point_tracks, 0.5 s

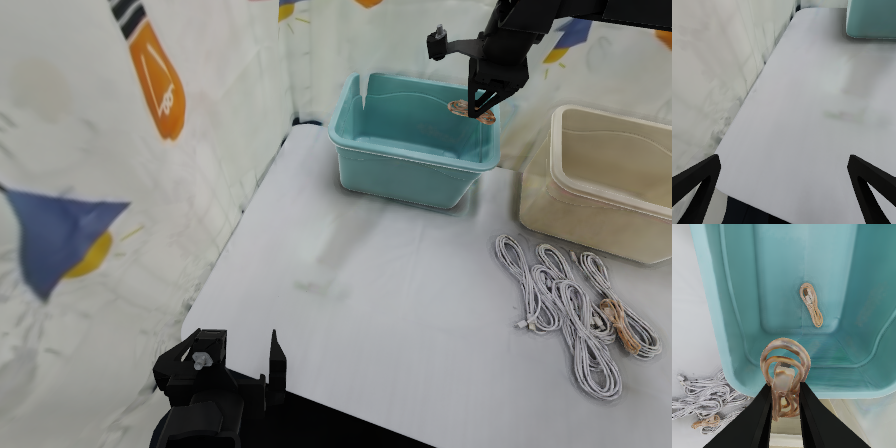R 231 -193 494, -2 49 87, 24 -85 48, 19. L -139 159 413, -7 -47 88, 99 5 11, 99. Base. Camera 557, 0 -50 -86
0: (514.4, 30.9, 0.390)
1: (475.1, 115.2, 0.485)
2: (475.4, 99.6, 0.504)
10: (209.8, 432.3, 0.307)
11: (279.4, 339.1, 0.420)
12: (190.7, 338.1, 0.407)
base: (0.000, 0.000, 0.000)

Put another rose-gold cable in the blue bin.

0: (484.8, 50.4, 0.441)
1: (454.3, 118.7, 0.542)
2: (455.1, 111.3, 0.551)
10: (209.8, 432.4, 0.307)
11: (279.3, 339.0, 0.420)
12: (190.7, 338.1, 0.407)
base: (0.000, 0.000, 0.004)
